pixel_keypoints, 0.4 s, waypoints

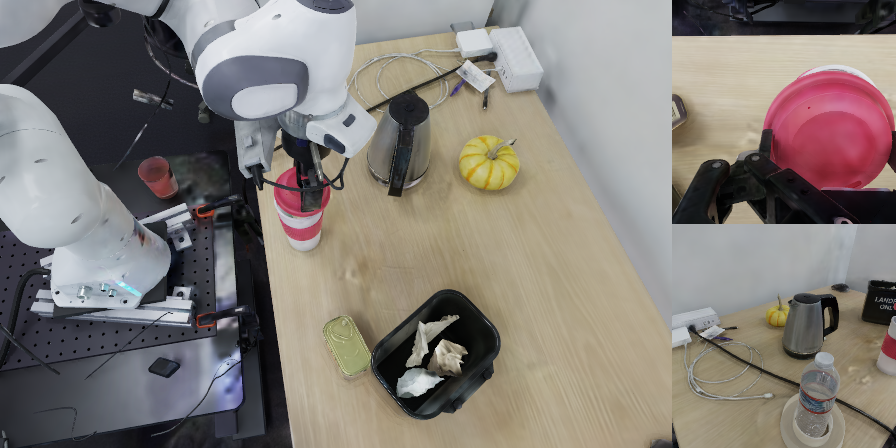R -55 -60 724, -12 50 86, -19 -86 47, 83. Camera 822, 0 -46 -89

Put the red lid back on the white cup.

R463380529466471540460427513
